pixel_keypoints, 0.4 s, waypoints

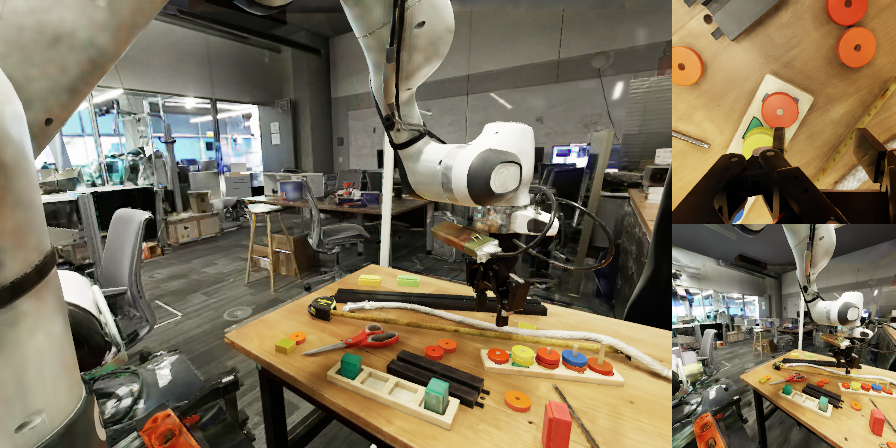R 292 171 627, 2 97 23, -25 -22 94, 50. Camera 395, -3 -98 -21

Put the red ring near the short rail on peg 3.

R614546521622648522601625511
